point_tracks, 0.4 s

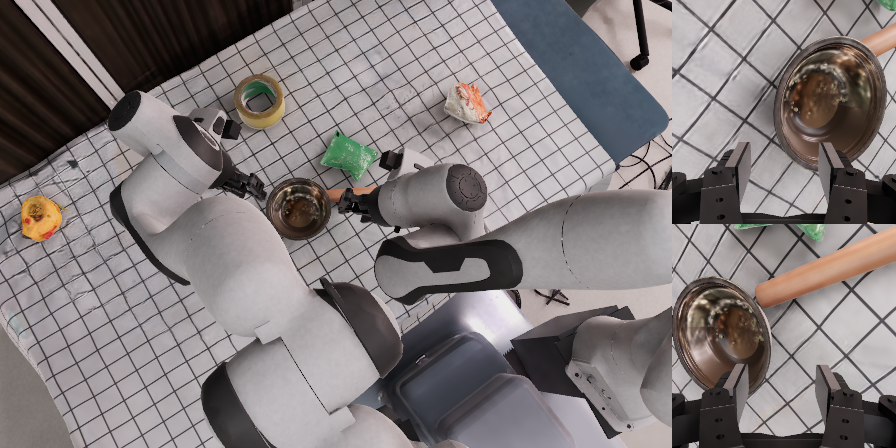R 38 -22 1098, -44 9 89, 85 34 39, 42. L -167 -61 1112, 43 32 85, 86 16 -49, 42. Camera 1184, 0 -23 -97
0: (389.2, 205.2, 0.991)
1: (342.3, 206.8, 1.086)
2: (369.6, 218.1, 1.110)
10: (211.3, 167.7, 1.010)
11: (262.0, 194.7, 1.097)
12: (236.9, 190.5, 1.127)

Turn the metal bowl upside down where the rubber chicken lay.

0: (381.0, 205.6, 1.003)
1: (334.4, 207.8, 1.096)
2: (361.8, 218.2, 1.121)
10: (208.5, 165.1, 1.019)
11: (261.3, 190.4, 1.102)
12: (236.5, 188.3, 1.134)
